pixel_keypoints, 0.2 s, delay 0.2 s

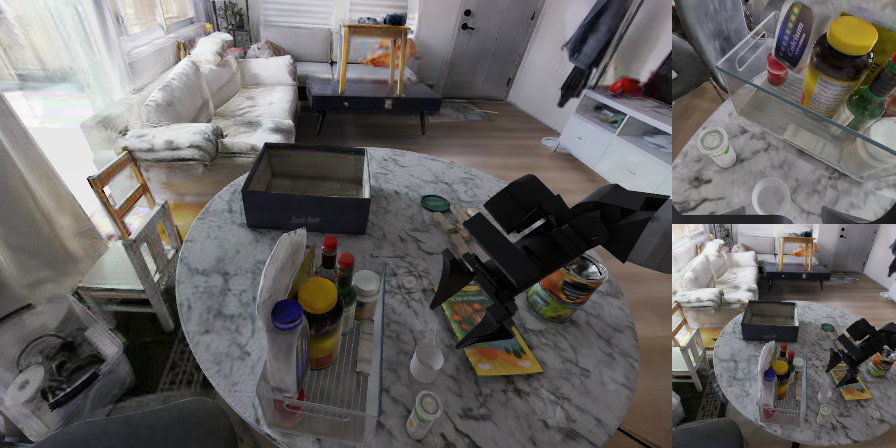R 173 151 468, -77 60 21, -33 -66 68, 66. Camera 516, 6 -78 -63

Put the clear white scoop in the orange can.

R679595512630701505598632504
